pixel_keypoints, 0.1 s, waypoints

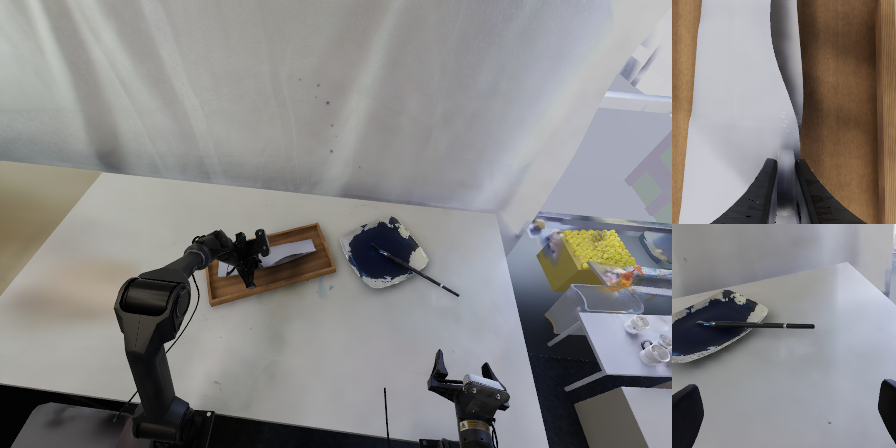R 280 308 749, 15 -56 82, 96 27 1, 100. L -231 121 1002, 27 33 90, 30 87 -40, 8. Camera 922, 3 -63 -78

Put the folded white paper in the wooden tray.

R635790500 L402552512425574509424565507
